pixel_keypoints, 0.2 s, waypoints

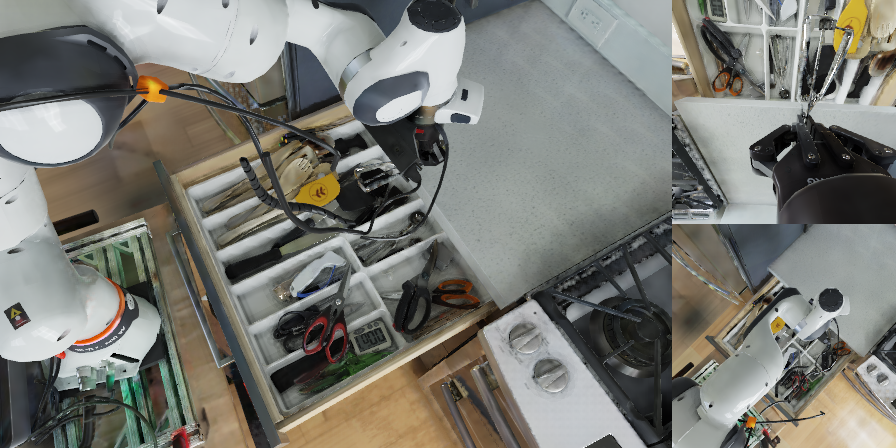R 164 -130 851, 12 38 92, -50 -78 39, 11. Camera 783, 1 -45 -89

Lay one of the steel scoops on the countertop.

R604328529601389528595378523
